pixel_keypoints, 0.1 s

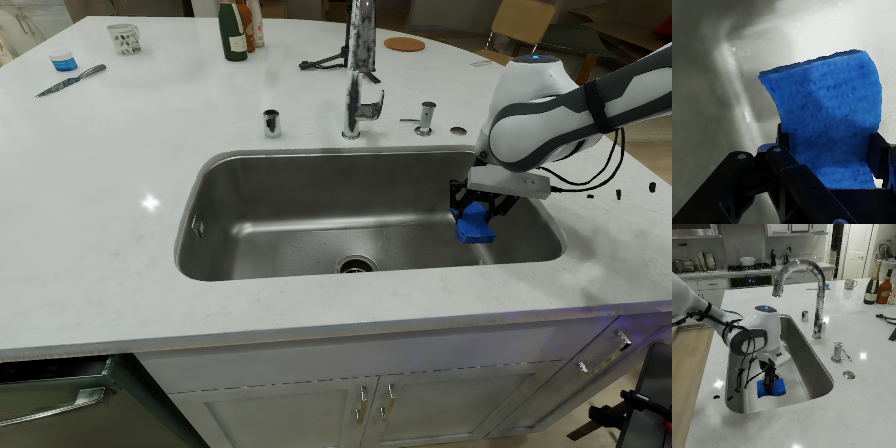R 306 -7 771, -3 74 67, -98 -15 13, 54. Camera 464, 3 -72 -69

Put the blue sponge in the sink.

R633447561626509560612506553
